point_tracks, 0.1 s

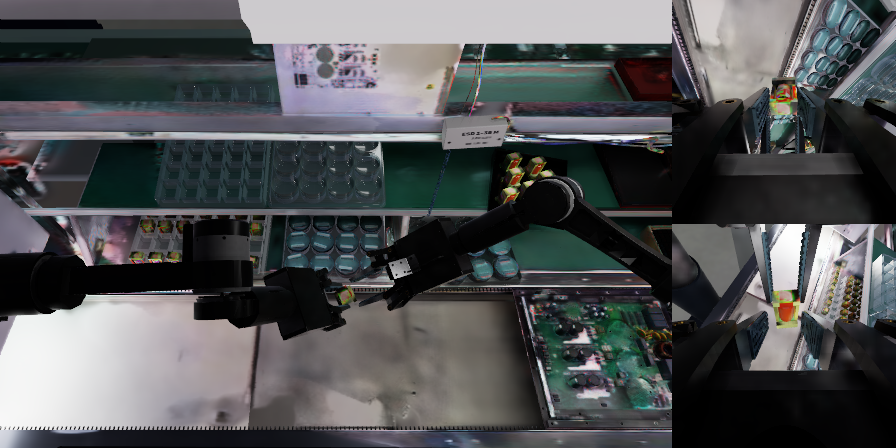R 50 119 783, -65 43 63, -34 -90 26, 38. L 4 134 777, 36 12 92, -34 -91 25, 31. Camera 1016, 0 -53 -85
0: (413.9, 265.4, 0.707)
1: (369.2, 304.7, 0.775)
2: (357.8, 274.5, 0.790)
10: (310.4, 300.7, 0.666)
11: (333.2, 284.7, 0.783)
12: (342.8, 311.6, 0.770)

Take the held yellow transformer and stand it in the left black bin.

0: (411.1, 266.3, 0.710)
1: (367.9, 307.4, 0.777)
2: (354.8, 272.7, 0.794)
10: (310.4, 300.6, 0.666)
11: (333.4, 285.2, 0.783)
12: (342.6, 310.9, 0.771)
